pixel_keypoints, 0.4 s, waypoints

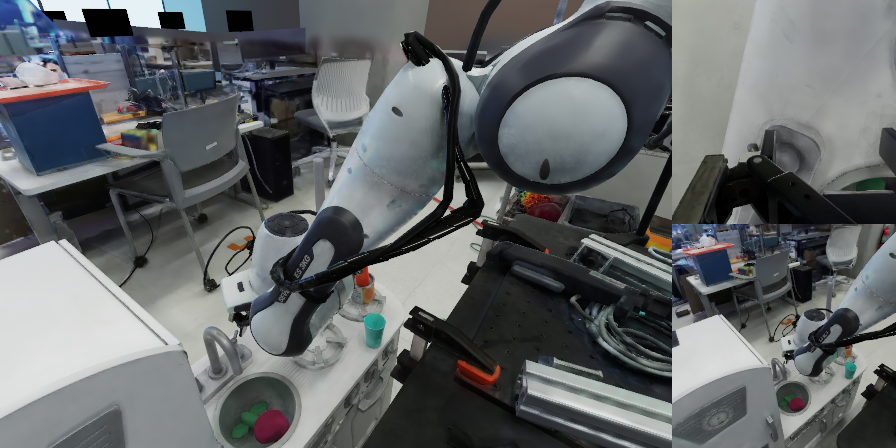R -167 253 740, -26 74 62, 90 42 -12, 76. Camera 642, 0 -86 -52

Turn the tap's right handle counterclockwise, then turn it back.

R431625501404661498440689501
